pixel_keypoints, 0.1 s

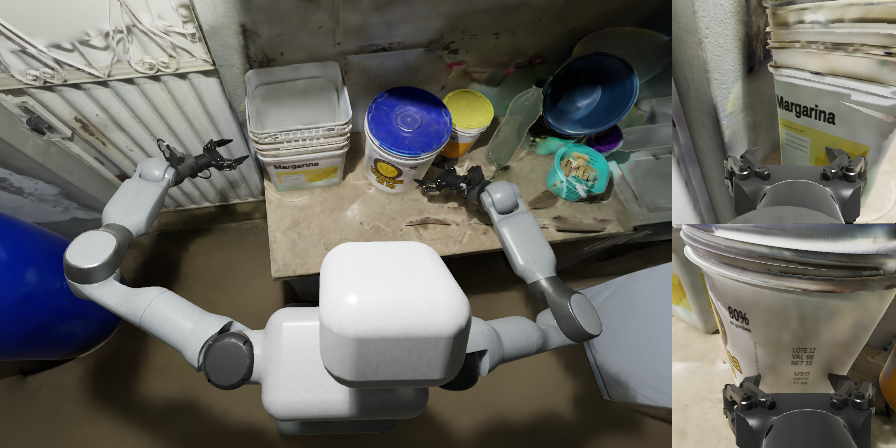R 309 -184 1192, -54 -35 77, 73 -65 21, 89. L -328 -257 1147, 66 -44 61, 69 67 -27, 89. Camera 1126, 1 -39 -92

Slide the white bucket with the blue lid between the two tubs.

R607424509571425508592398507 L373405500415403499394372501
